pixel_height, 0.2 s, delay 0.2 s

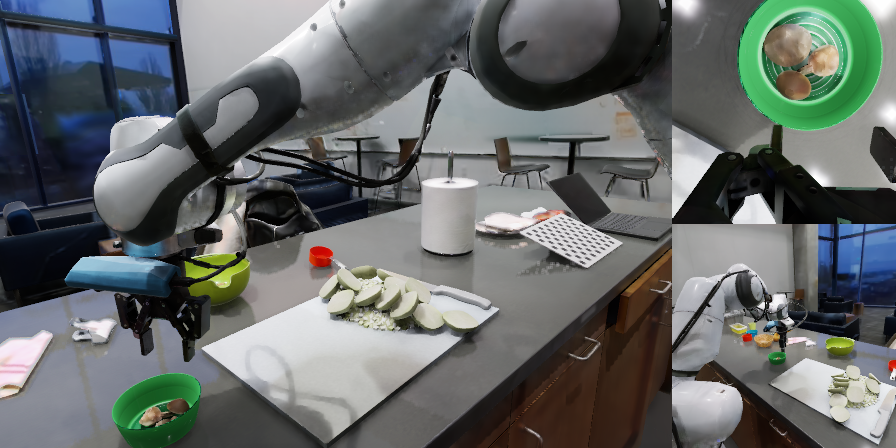R -271 336 541, -6 100 2, -98 -7 20, 68. Camera 429, -1 26 97, 100 4 0

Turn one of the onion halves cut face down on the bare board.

R213321117503487504521
